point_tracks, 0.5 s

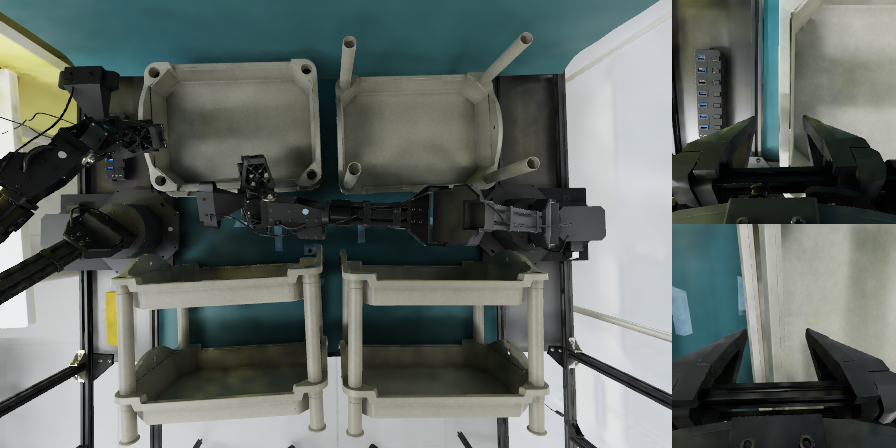R -199 -90 765, -43 -33 84, 1 -93 -36, 57. L -403 -185 700, -7 -35 93, 100 -7 6, 49. Camera 857, 3 -3 -100
0: (261.1, 198.2, 0.664)
1: (249.8, 200.4, 0.779)
2: (246.9, 167.2, 0.751)
10: (109.7, 141.5, 0.588)
11: (158.7, 133.7, 0.702)
12: (124.5, 135.4, 0.698)

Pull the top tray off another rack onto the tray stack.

0: (270.6, 206.2, 0.536)
1: (250.0, 222.5, 0.644)
2: (253.6, 181.4, 0.638)
10: (97.4, 130.3, 0.493)
11: (165.8, 136.5, 0.609)
12: (127.8, 131.3, 0.611)
